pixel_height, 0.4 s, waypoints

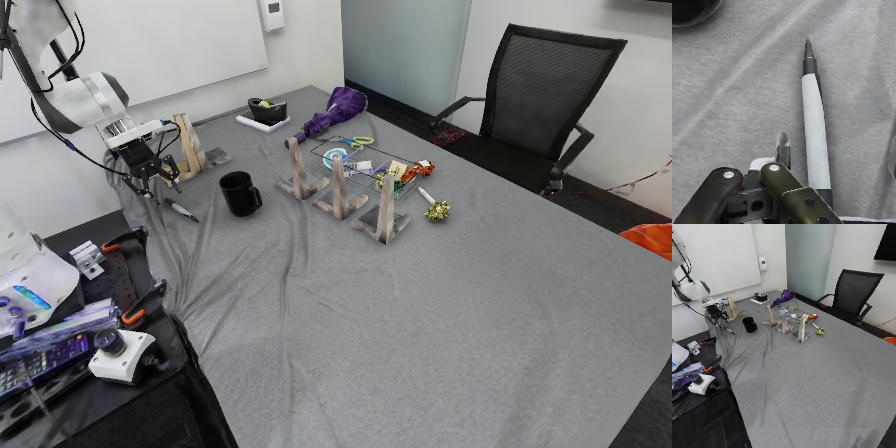R -501 556 750, 49 75 -44, -69 2 -72, 62. Camera 611, -4 68 74, 100 6 0

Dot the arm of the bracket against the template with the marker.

R176204022493491498501
